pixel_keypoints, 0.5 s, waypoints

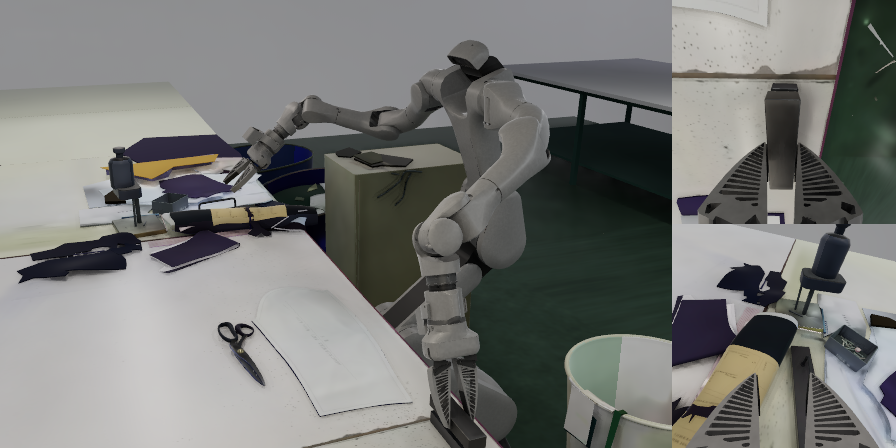R -368 -140 2412, -69 73 -1, -48 -44 76, 64. L 226 358 1273, 12 99 -2, 94 -11 32, 39. Camera 833, 0 -94 -34

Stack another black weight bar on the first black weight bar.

R419404500 L613695502626789497617793507
